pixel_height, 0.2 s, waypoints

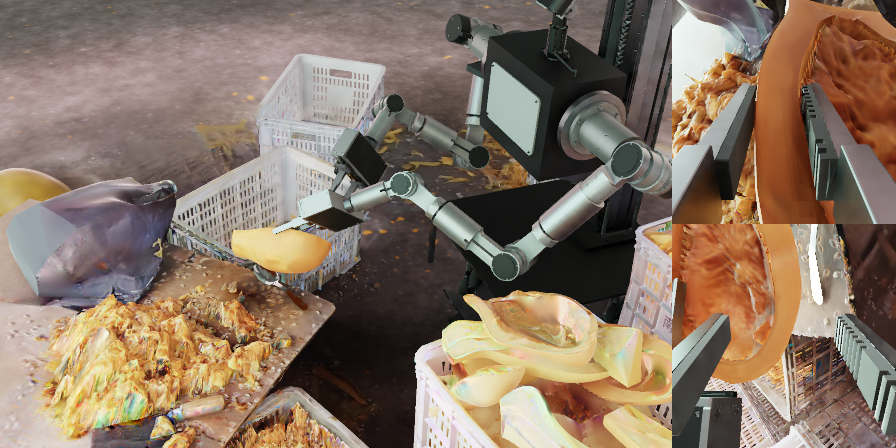R -8 1105 1694, -50 55 -67, 49 81 30, 46. L -124 1086 1558, -86 49 14, 46 65 60, 20. Camera 1583, 0 56 83, 100 0 0

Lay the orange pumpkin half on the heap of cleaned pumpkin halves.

R336193490502500499499 L269236503485507507480
